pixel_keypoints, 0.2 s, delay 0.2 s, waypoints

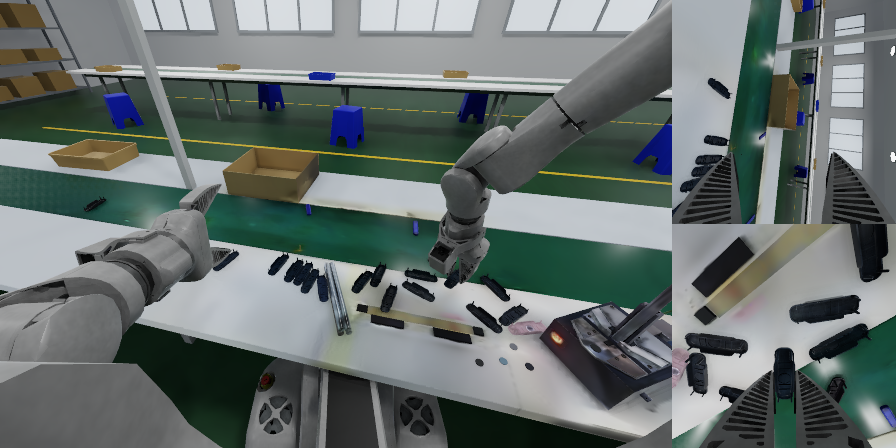R 313 132 704, 26 63 73, -66 -44 61, 26. L -222 -8 519, 0 -29 96, -3 -96 -29, 119. Base. Camera 577, 0 -81 -59

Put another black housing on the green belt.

R628530522630573528615563518 L352527501 B500500500
